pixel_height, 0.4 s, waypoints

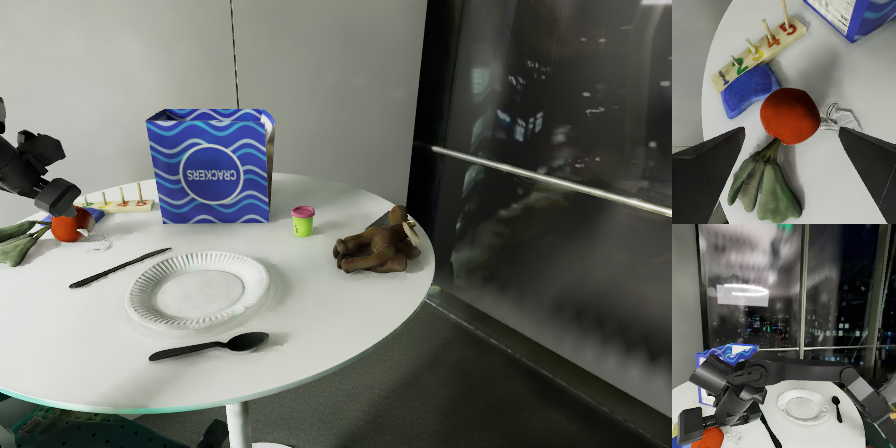R -529 310 734, 6 80 60, 90 22 -37, 86. Camera 401, 1 41 91, 100 -3 0

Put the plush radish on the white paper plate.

R071224033499503503501
